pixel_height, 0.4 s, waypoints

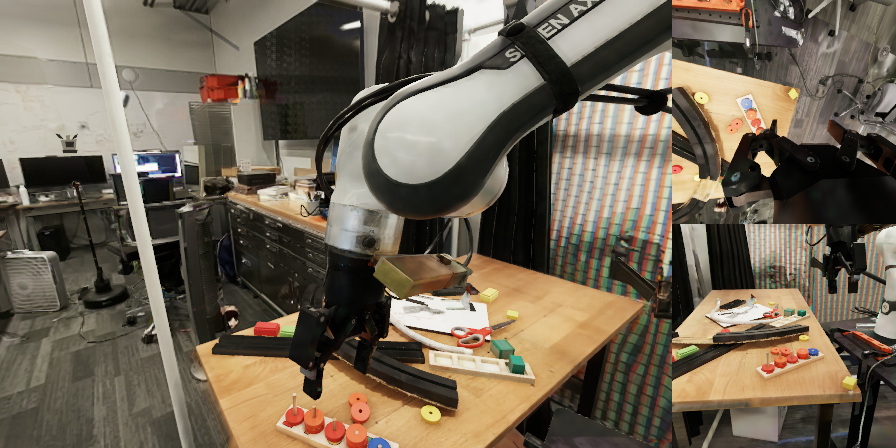R -3 286 335, -16 97 -17, -66 -23 -72, 82. Camera 512, -1 25 97, 100 2 0

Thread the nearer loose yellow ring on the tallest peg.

R361383206502520496494
